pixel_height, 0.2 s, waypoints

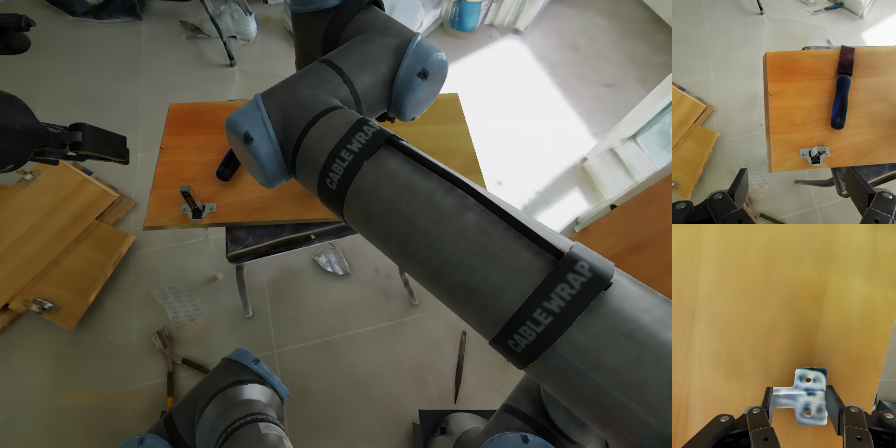R -10 509 382, 0 100 0, 23 0 -97, 50. L -304 352 271, 3 89 46, 100 -3 -1, 87. Camera 1027, 1 89 45, 100 -1 0

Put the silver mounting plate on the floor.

R355157519500500500460
